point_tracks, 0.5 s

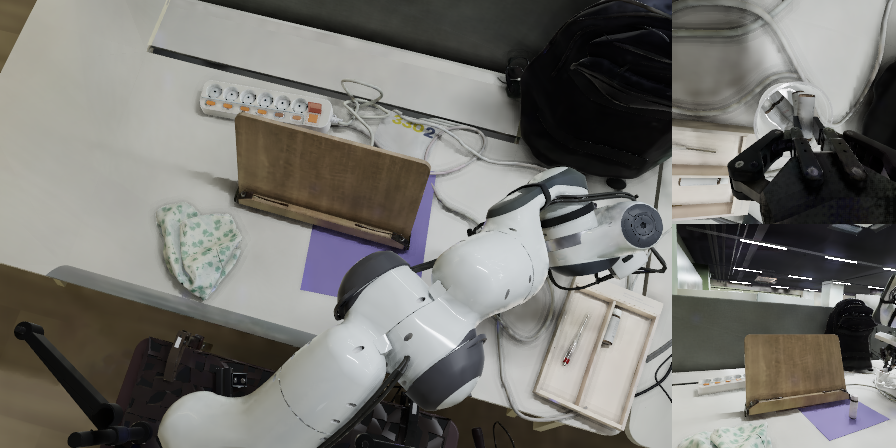R 497 27 1282, 6 7 100, 19 -98 6, 22. Camera 1322, 0 -30 -96
0: (591.7, 233.6, 1.163)
1: (569.6, 246.6, 1.281)
2: (573.0, 226.8, 1.283)

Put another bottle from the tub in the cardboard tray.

0: (596.1, 231.2, 1.129)
1: (573.1, 241.2, 1.247)
2: (574.6, 231.7, 1.249)
